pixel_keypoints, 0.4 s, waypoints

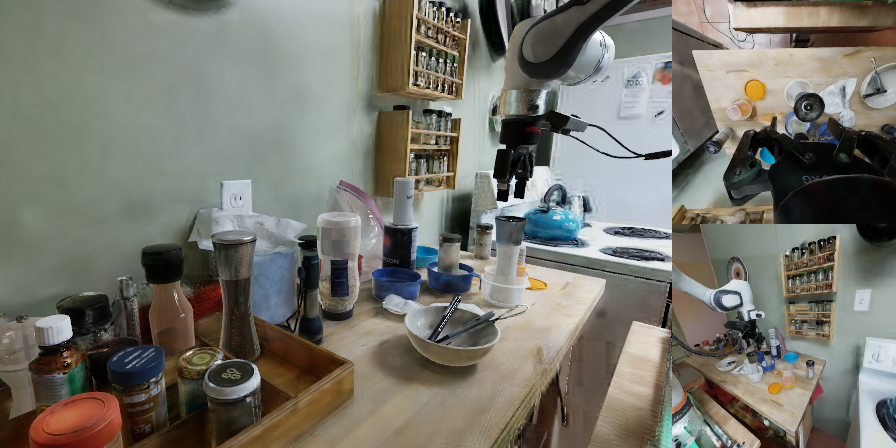R 368 -49 789, -5 98 21, -71 11 -70, 84. Camera 317, 1 -98 -19

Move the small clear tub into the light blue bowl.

R706414626687482641685490626
